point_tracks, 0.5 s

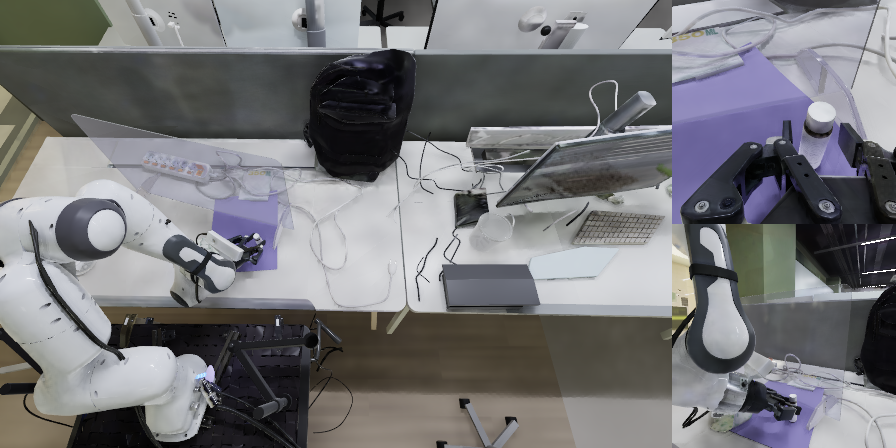R -290 58 1151, 47 -47 75, 85 48 -23, 47. Camera 1106, -1 -44 -90
0: (234.4, 257.6, 1.062)
1: (250.6, 235.3, 1.159)
2: (264.8, 244.2, 1.143)

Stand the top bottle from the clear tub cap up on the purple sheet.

0: (219.5, 252.8, 0.993)
1: (238.0, 230.6, 1.093)
2: (252.7, 239.8, 1.077)
